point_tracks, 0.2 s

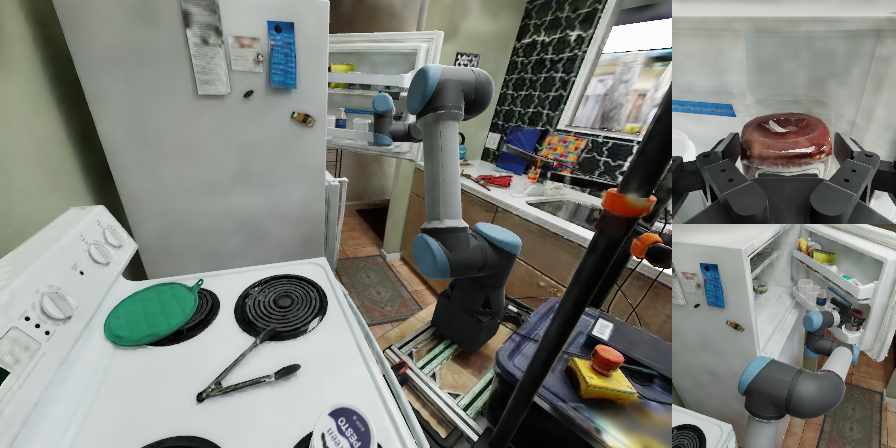R 261 -508 1293, 30 -16 94, 94 19 -27, 83. Camera 531, 6 -89 -45
0: (387.3, 112.9, 1.180)
1: (379.7, 117.6, 1.307)
2: (401.1, 119.4, 1.279)

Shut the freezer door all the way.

0: (386.5, 108.9, 1.152)
1: (378.8, 114.2, 1.278)
2: (400.7, 115.8, 1.251)
